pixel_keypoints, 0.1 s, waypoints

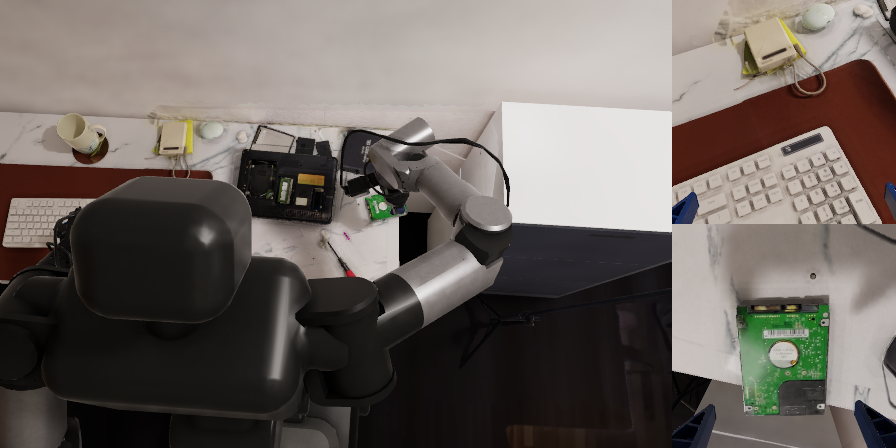R 133 -71 1228, 0 28 96, -24 -93 27, 78. L -511 -2 1125, 25 -58 78, 94 33 -5, 102. Camera 1247, 0 -28 -96

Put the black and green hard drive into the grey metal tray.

done
